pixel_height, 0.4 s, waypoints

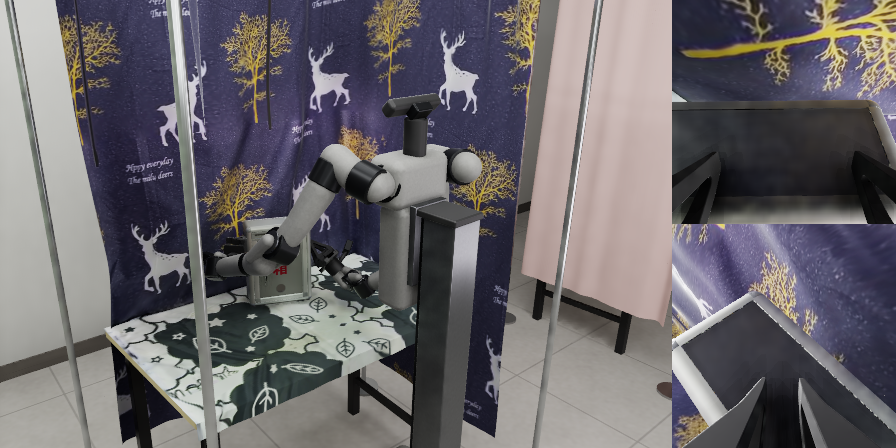R -83 766 1893, -70 -59 41, -18 69 70, 20. L -307 754 1810, 16 2 99, 0 -100 2, 84. Camera 959, 0 34 94, 100 0 0

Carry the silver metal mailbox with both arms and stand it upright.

R309245195501496503499 L250251199503506497501
